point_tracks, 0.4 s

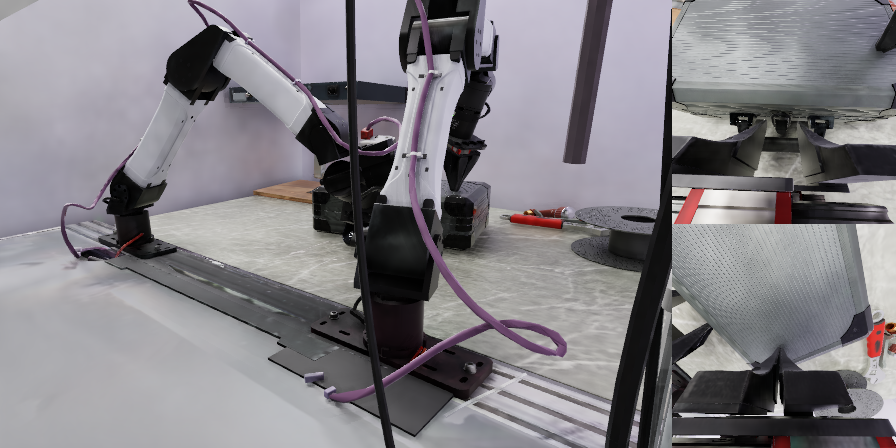R 228 -80 869, -21 81 54, 84 -13 52, 0. L 83 -6 856, 43 16 89, 89 10 -45, 51. Camera 264, -1 -97 -26
0: (476.1, 125.2, 0.804)
1: (449.2, 183.2, 0.864)
2: (456.4, 182.3, 0.874)
10: (354.5, 208.9, 0.750)
11: (396.7, 222.4, 0.840)
12: (362.2, 219.0, 0.872)

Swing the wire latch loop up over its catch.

0: (475.7, 128.1, 0.805)
1: (449.3, 186.4, 0.863)
2: (456.7, 185.5, 0.874)
10: (353.8, 210.9, 0.753)
11: (396.4, 225.9, 0.842)
12: (361.5, 222.3, 0.875)
